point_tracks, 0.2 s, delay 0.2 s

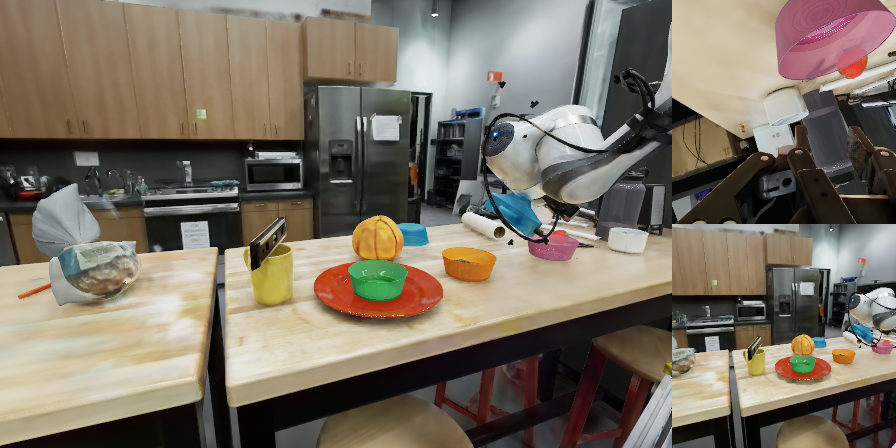R 555 -27 774, 74 39 54, -30 -53 80, 34. Camera 299, -1 -97 -24
0: (542.3, 191.3, 0.709)
1: (571.2, 218.8, 0.752)
2: (552.1, 207.8, 0.795)

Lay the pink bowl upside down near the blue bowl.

0: (543.7, 206.9, 0.719)
1: (577.3, 231.2, 0.753)
2: (557.6, 220.9, 0.798)
